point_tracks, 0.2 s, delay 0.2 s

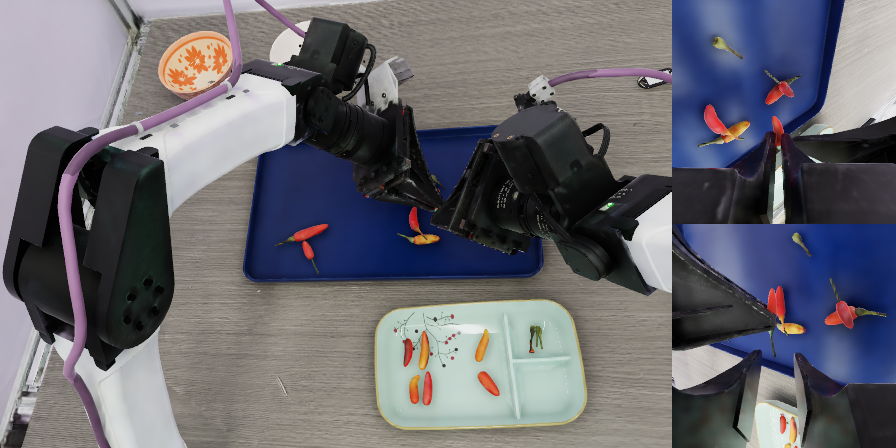R 132 -5 699, -33 -17 93, 88 31 37, 27. L 111 -34 728, 79 26 55, 61 -30 -73, 5. Camera 704, -20 -45 -87
0: (518.1, 239.6, 0.588)
1: (436.5, 212.8, 0.691)
2: (470.1, 225.6, 0.708)
10: (351.5, 162.7, 0.662)
11: (439.0, 191.4, 0.719)
12: (423.3, 198.7, 0.738)

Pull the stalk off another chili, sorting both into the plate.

0: (508.0, 240.7, 0.599)
1: (428.3, 212.6, 0.700)
2: (462.0, 225.6, 0.718)
10: (351.5, 162.7, 0.662)
11: (438.4, 191.6, 0.720)
12: (423.8, 198.5, 0.737)
